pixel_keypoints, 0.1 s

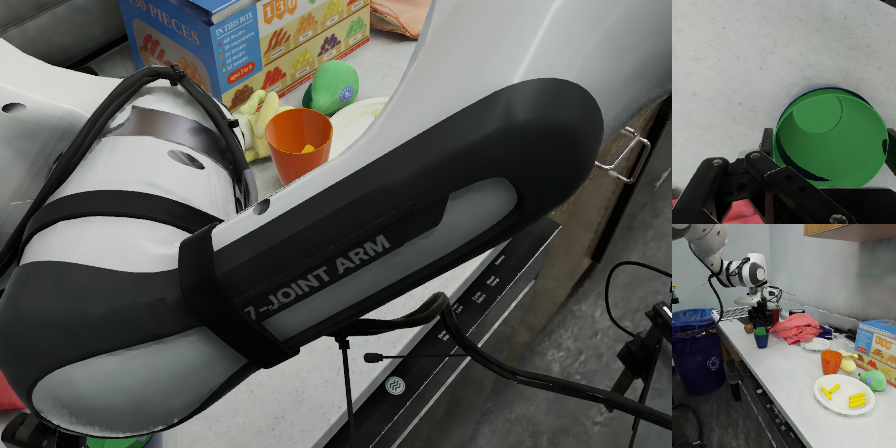R -183 155 562, 0 64 77, -30 73 -61, 79. Camera 612, 0 -65 -76

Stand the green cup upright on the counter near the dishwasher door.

R230670498294728483252842515
